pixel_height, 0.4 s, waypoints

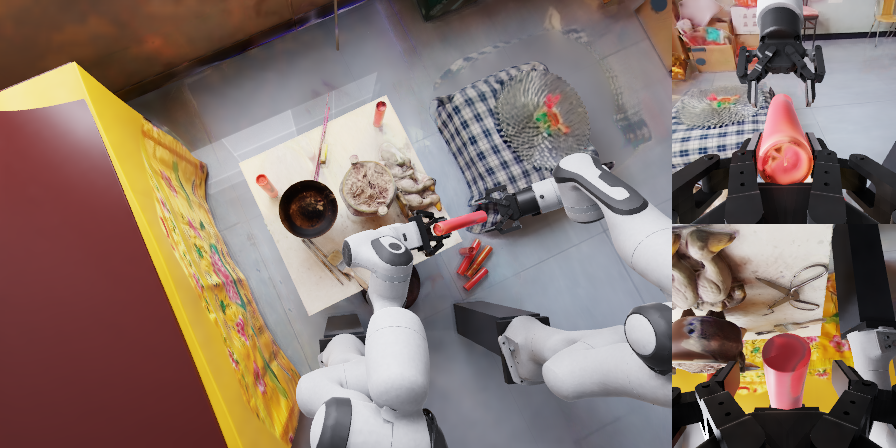R 430 1096 160, -84 48 -25, 28 -1 -96, 75. L 300 1046 120, 86 44 25, 27 1 -96, 35. Camera 1285, -1 99 12, 100 1 0

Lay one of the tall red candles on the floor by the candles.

R478218179501502498490 L443228239500500500465
